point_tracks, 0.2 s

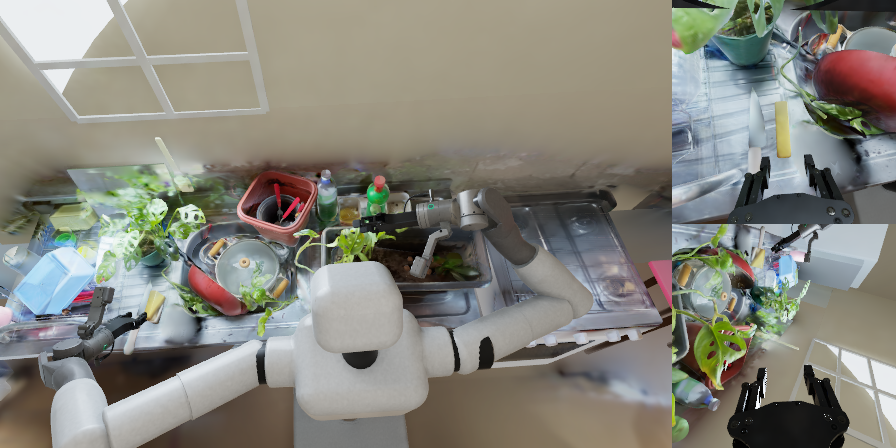R 61 6 924, -93 14 35, -37 -24 -90, 46. L -595 273 1141, 10 -17 98, 99 -1 -10, 41. Camera 1242, -1 -50 -87
0: (410.9, 219.3, 0.883)
1: (365.5, 229.7, 0.954)
2: (357.0, 223.2, 0.895)
10: (108.7, 333.9, 1.023)
11: (145.8, 315.9, 1.138)
12: (126.5, 315.5, 1.144)

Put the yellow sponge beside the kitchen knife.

done
